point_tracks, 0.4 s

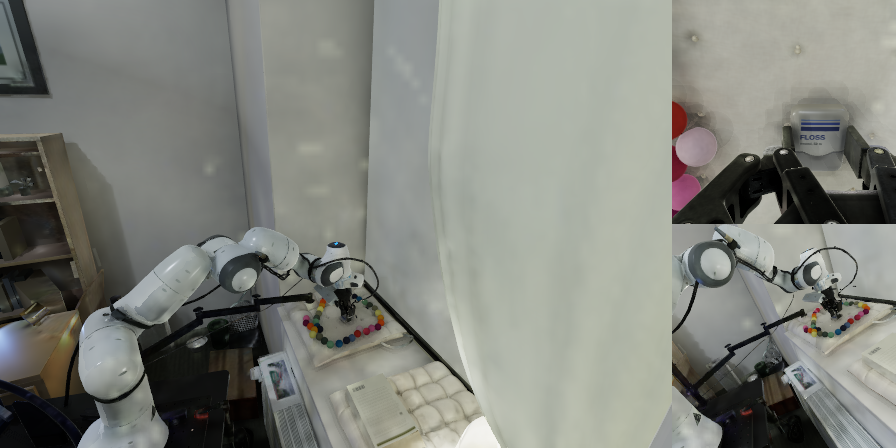R 43 392 1325, 12 91 40, -51 -30 81, 40. Camera 896, 0 -94 -34
0: (343.1, 293.1, 1.277)
1: (349.9, 320.0, 1.301)
2: (342.4, 312.5, 1.350)

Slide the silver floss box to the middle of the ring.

0: (340.2, 288.9, 1.295)
1: (344.2, 313.2, 1.334)
2: (341.8, 310.8, 1.351)
